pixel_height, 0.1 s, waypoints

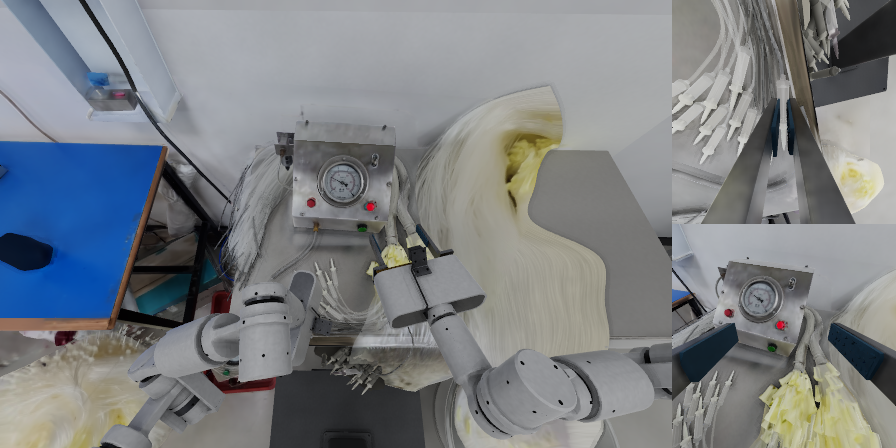R 125 519 223, -21 38 90, 97 -1 23, 94. L -56 672 56, 13 99 -5, -25 -1 -97, 6. Base. Camera 715, 0 90 44, 100 0 0

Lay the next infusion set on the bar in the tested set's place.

R397236195500501500500 L315330053500502499499 B500500500
